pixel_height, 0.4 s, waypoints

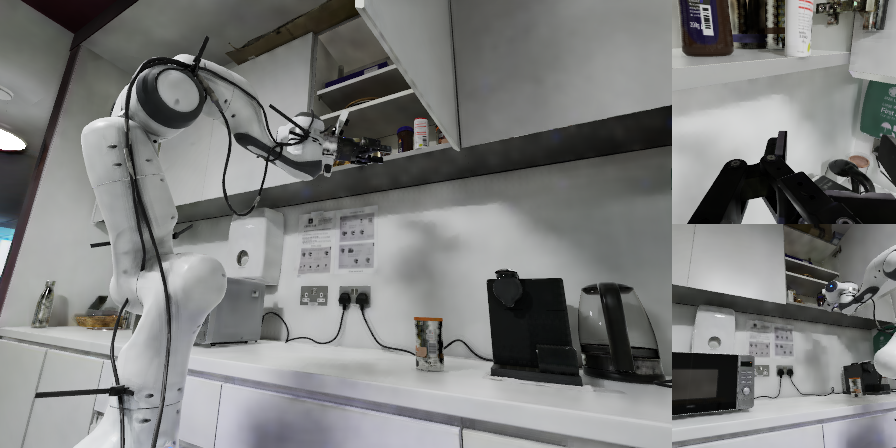R 141 -495 945, 97 0 22, 22 1 -97, 72. Camera 131, -1 -27 96, 100 -4 0

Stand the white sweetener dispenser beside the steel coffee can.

R397123772499505500501
